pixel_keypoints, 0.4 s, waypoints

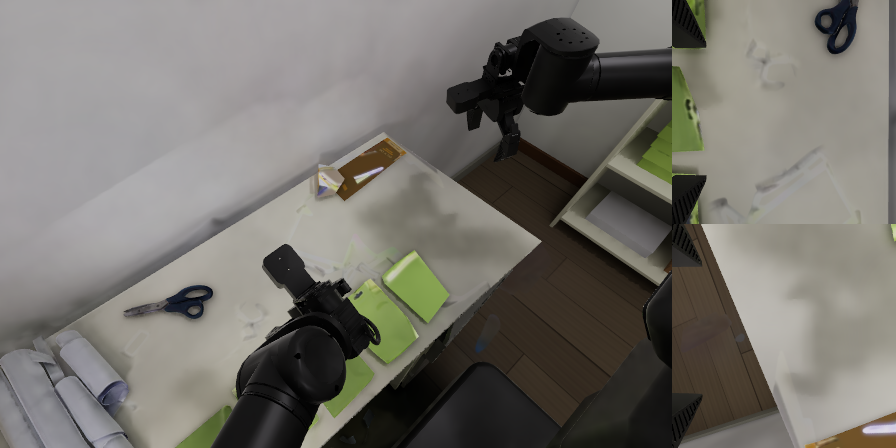R 356 -180 871, 13 53 84, -31 -78 54, 108. L -65 172 697, -27 28 92, 75 -53 38, 108. Camera 775, 0 -57 -82

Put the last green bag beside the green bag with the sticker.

R659329500662416500634363500 L467626479482600485426667481
